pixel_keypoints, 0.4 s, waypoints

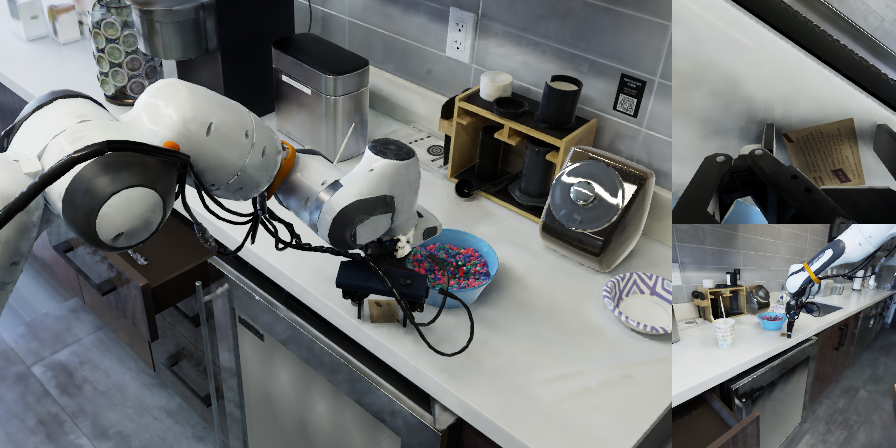R 80 160 1278, 1 78 63, -97 -15 19, 73. Camera 884, 0 -81 -59

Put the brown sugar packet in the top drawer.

R551558500564639503533633497
